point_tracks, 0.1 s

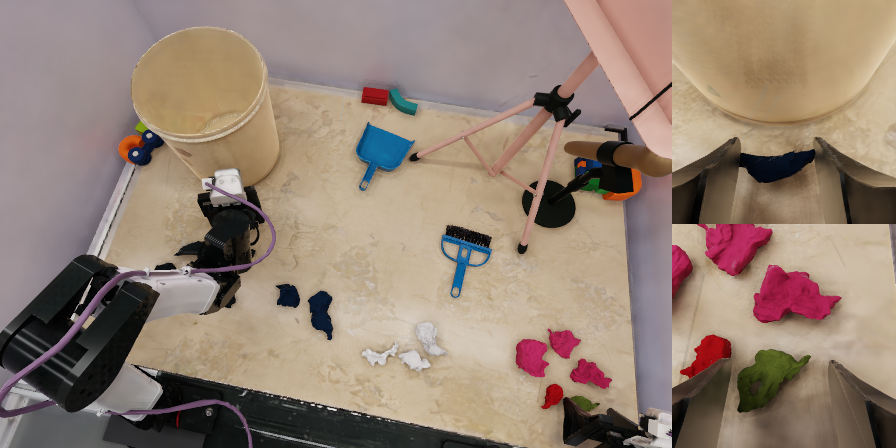R 458 331 649, 19 -63 75, 97 21 -7, 70. L -213 -58 771, -19 -79 58, 98 -16 11, 52. Camera 755, 0 -33 -94
0: (618.7, 488.7, 0.559)
1: (566.9, 403.3, 0.652)
2: (618.3, 415.8, 0.646)
10: (237.3, 243.3, 0.702)
11: (252.5, 194.2, 0.775)
12: (218.0, 199.3, 0.767)

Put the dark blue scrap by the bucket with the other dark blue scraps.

0: (618.6, 488.7, 0.559)
1: (566.6, 403.2, 0.652)
2: (618.4, 415.8, 0.646)
10: (234.4, 243.6, 0.677)
11: (250.1, 192.9, 0.750)
12: (216.7, 198.3, 0.745)
